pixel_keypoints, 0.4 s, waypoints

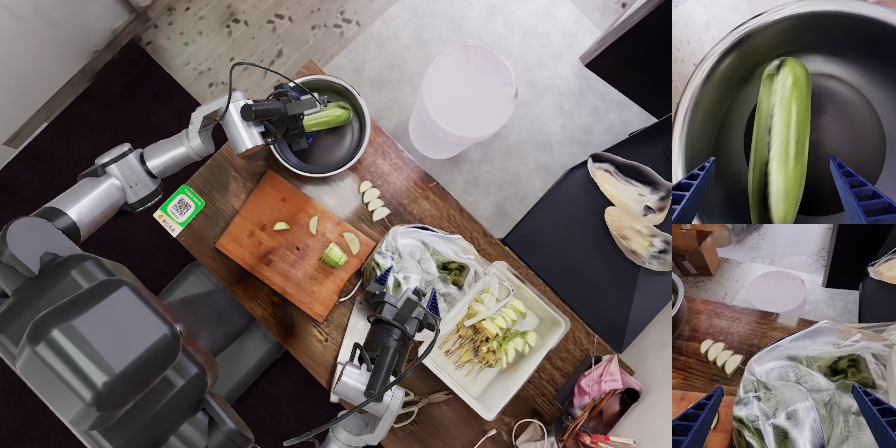R 168 123 1088, 38 -69 62, 88 47 -2, 103. L -73 -275 1249, 49 -25 83, 29 95 11, 95. Camera 1325, 0 -6 -100

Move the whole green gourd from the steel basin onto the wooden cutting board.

L448341504480369505469307505
